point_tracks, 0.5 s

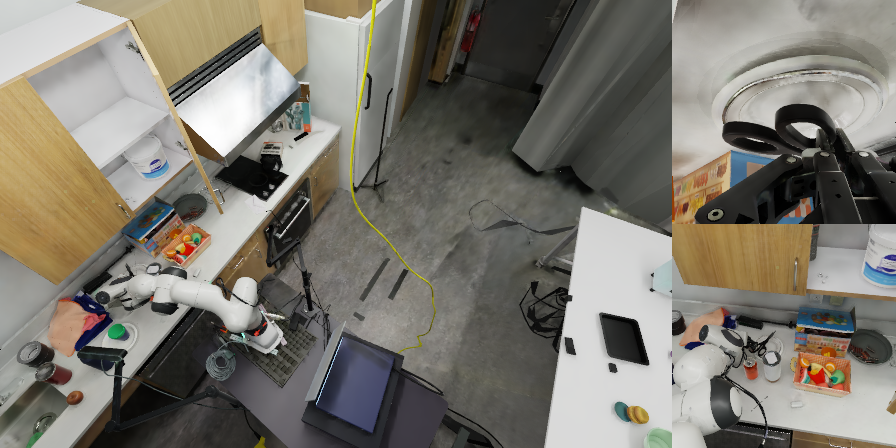R -1220 338 1966, -23 -7 97, -97 14 -22, 8. Camera 1871, 0 -58 -81
0: (120.5, 286.7, 1.849)
1: (131.1, 281.1, 1.969)
2: (125.8, 281.9, 1.963)

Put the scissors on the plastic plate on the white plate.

0: (121.6, 288.5, 1.871)
1: (130.7, 282.9, 1.989)
2: (126.9, 283.5, 1.984)
